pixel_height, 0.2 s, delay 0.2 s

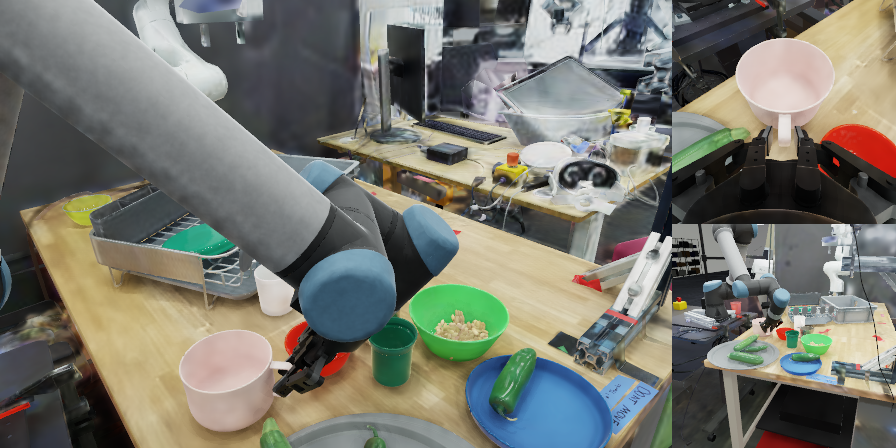R -90 457 488, -64 76 7, 10 -1 99, 28. Camera 521, -2 42 90, 100 5 0

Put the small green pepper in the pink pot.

R288367080500500500501
